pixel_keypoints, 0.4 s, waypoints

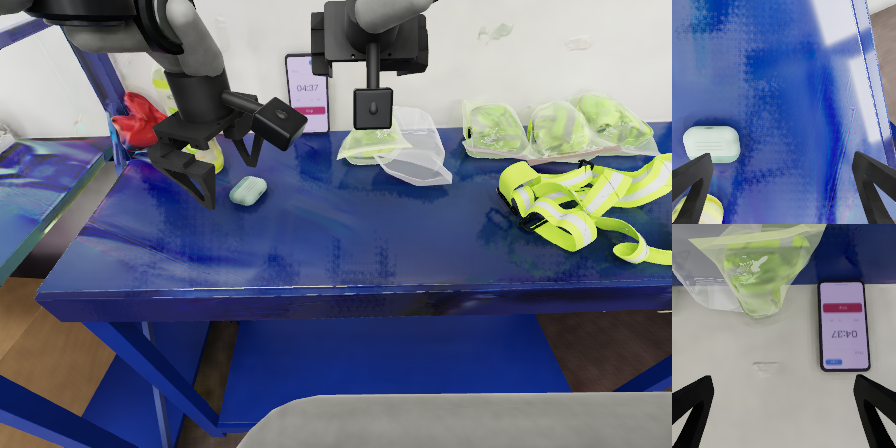R 40 -212 453, 2 1 100, -100 2 2, 89. L -134 -57 418, 3 71 70, -38 66 -65, 89. Base. Camera 356, -3 -71 -71

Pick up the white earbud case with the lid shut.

R537184500 L364289499368471504417400497 B520496500
